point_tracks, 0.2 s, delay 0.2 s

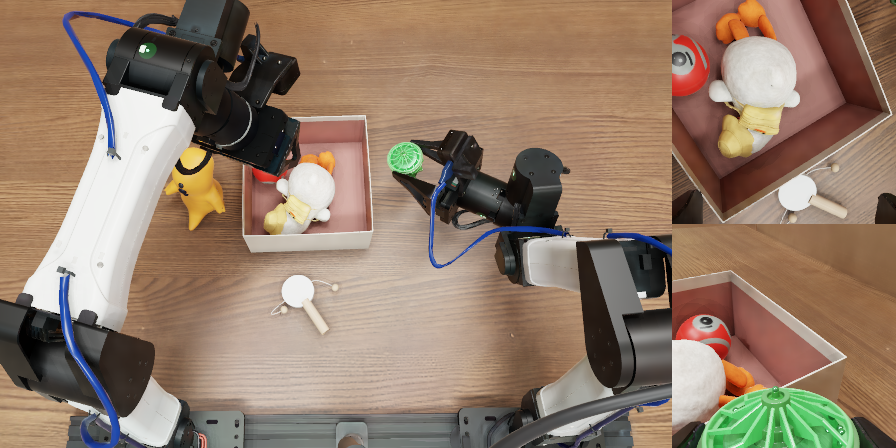R 105 -90 838, -84 -43 33, 51 -83 22, 51. L -80 -91 720, 33 18 93, 87 32 -38, 64. Camera 895, 1 -31 -95
0: (486.7, 196.1, 0.798)
1: (397.2, 181.7, 0.830)
2: (421.2, 141.8, 0.846)
10: (221.1, 116.7, 0.609)
11: (300.1, 160.2, 0.704)
12: (243.6, 141.5, 0.735)

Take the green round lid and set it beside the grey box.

0: (487.7, 210.6, 0.854)
1: (404.6, 197.5, 0.888)
2: (424.1, 163.9, 0.906)
10: (215.5, 120.0, 0.607)
11: (295.6, 164.1, 0.702)
12: (238.7, 144.7, 0.734)
